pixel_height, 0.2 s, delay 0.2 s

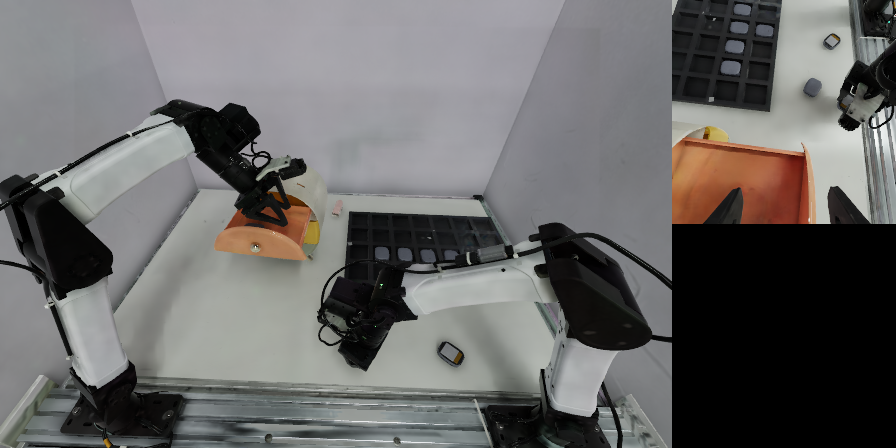R 56 627 297, -15 99 7, -55 -2 -84, 45. L -106 388 482, 64 76 -4, 1 -6 -100, 58. Camera 672, 1 66 75, 100 -2 0

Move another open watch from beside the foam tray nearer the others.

R355354024503506499495 L255193310505493491499
